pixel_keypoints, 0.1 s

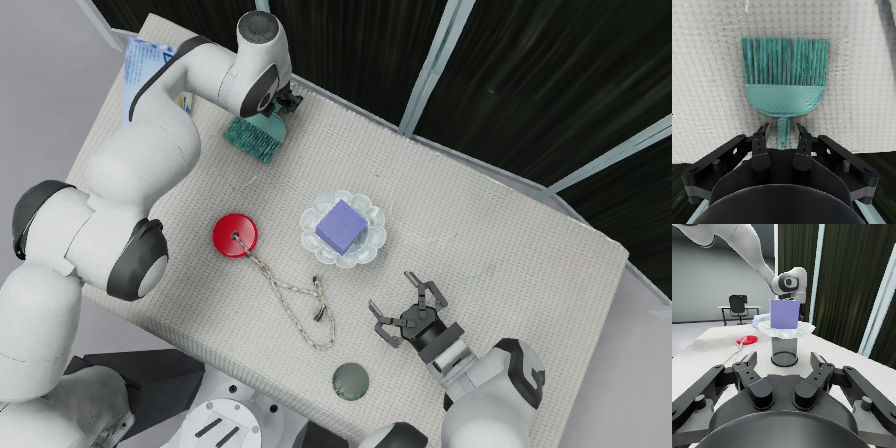R 106 129 1171, -62 -74 26, 78 -62 12, 85. L -132 -275 1325, 0 19 98, -85 -52 10, 43. Camera 1271, 0 -19 -98

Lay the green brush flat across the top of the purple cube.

R593667500532622500574571500 L436283500437315499447321501
